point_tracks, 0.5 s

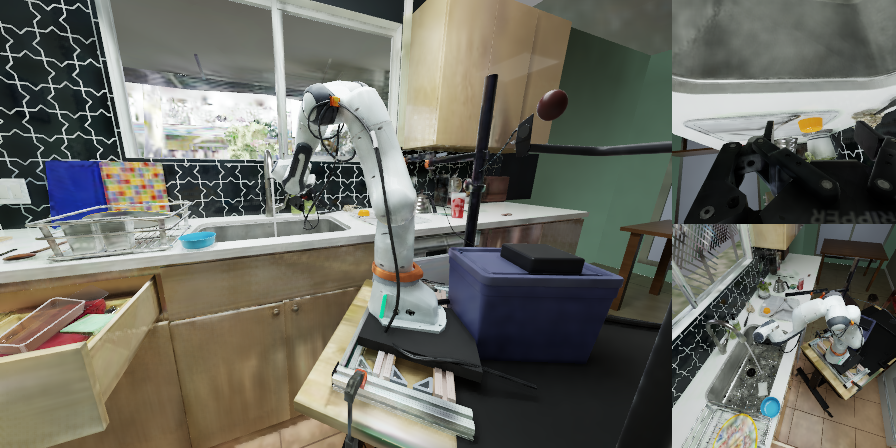R -49 -86 1204, 65 50 57, -49 -30 82, 86. Camera 266, 0 -97 -22
0: (310.8, 195.0, 1.136)
1: (331.5, 210.4, 1.161)
2: (322.5, 205.6, 1.248)

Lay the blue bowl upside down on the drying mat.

0: (299.3, 194.8, 1.066)
1: (319.6, 208.7, 1.119)
2: (314.3, 205.9, 1.163)
